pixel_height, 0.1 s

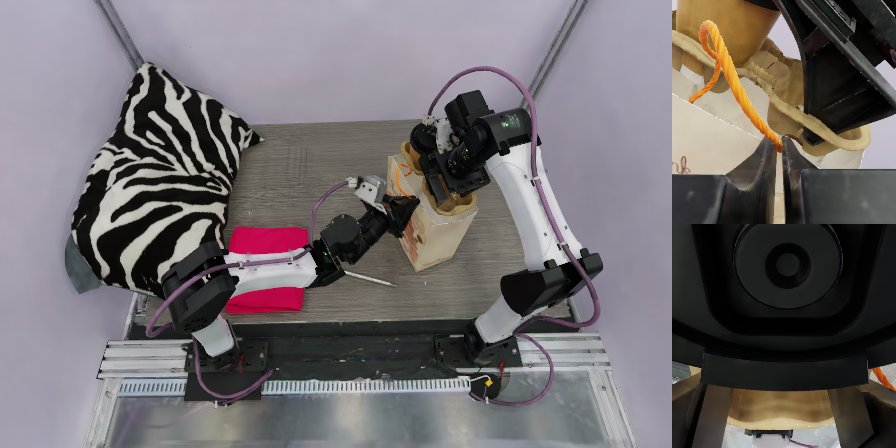R 223 669 452, -13 94 32, 93 0 38, 62. L 144 665 437, 71 -18 69, 60 -36 -71, 4. Camera 952, -3 87 50, 100 3 0

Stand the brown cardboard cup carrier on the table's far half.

R453188315510499505525 L413200288500500500496
